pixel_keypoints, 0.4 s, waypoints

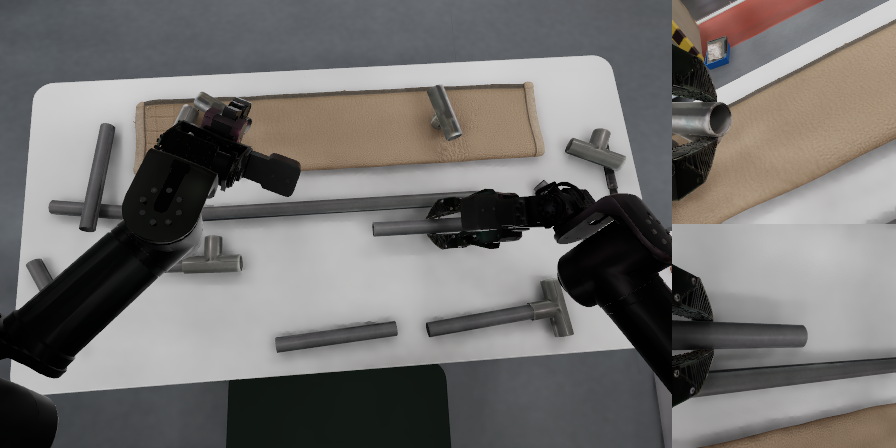R 178 4 831, -56 10 82, -6 -99 8, 26. L -171 -178 798, 1 -39 92, -38 85 36, 32. Camera 842, 3 -22 -97

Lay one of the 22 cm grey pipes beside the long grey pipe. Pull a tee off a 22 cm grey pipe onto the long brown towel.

R648495515595513514594497512 L391378523405364513408349527
